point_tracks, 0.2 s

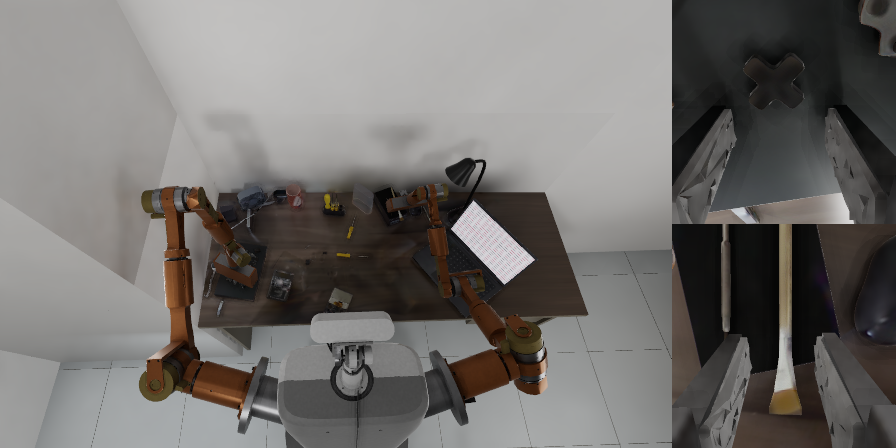R 273 -74 1534, -7 11 99, 98 -19 9, 22. L -384 237 1459, -10 59 80, 92 37 -16, 31. Camera 1446, -1 -47 -88
0: (408.9, 201.5, 1.415)
1: (396.5, 207.3, 1.532)
2: (406.1, 205.4, 1.536)
10: (235.7, 268.8, 1.363)
11: (244.9, 286.3, 1.455)
12: (233.7, 281.2, 1.463)

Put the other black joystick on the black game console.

0: (408.8, 202.5, 1.420)
1: (396.5, 208.4, 1.537)
2: (406.2, 206.5, 1.541)
10: (235.5, 268.8, 1.363)
11: (244.7, 286.2, 1.455)
12: (233.6, 281.2, 1.463)
